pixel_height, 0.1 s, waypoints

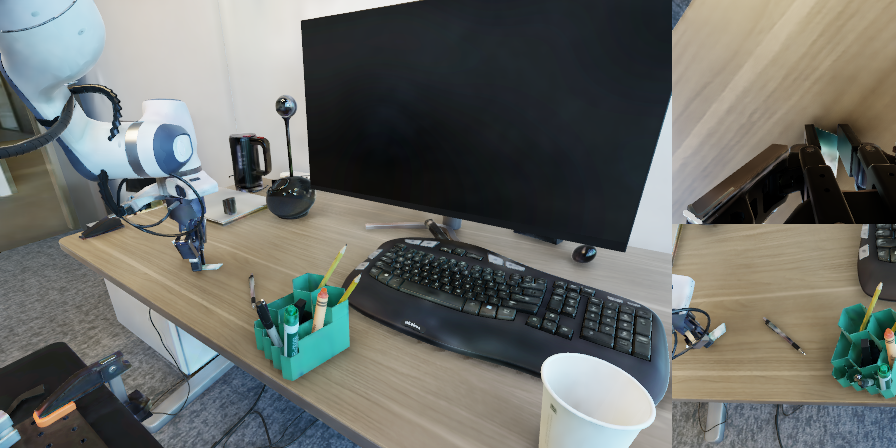R -322 376 707, 0 100 0, -8 0 100, 21. Camera 388, -2 38 92, 100 4 0

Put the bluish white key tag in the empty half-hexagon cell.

R196248058489488502479
